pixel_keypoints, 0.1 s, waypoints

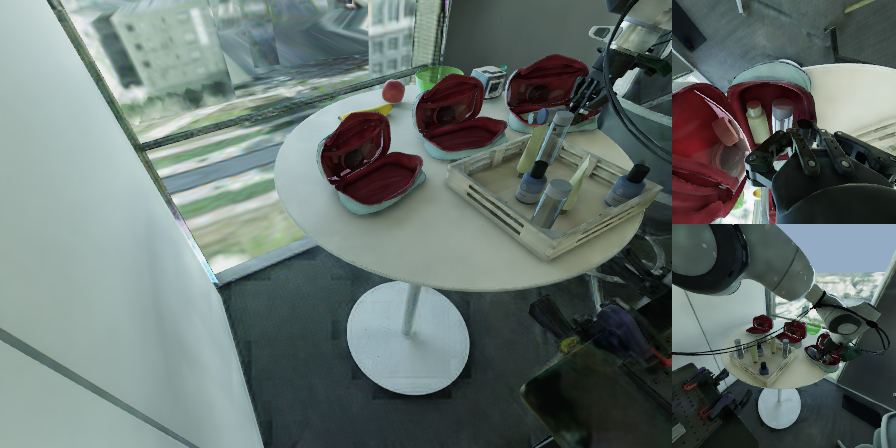R 651 -297 884, -27 74 61, -3 63 -78, 26. Camera 500, -8 -71 -70

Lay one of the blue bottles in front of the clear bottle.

R765279520727338523738350514
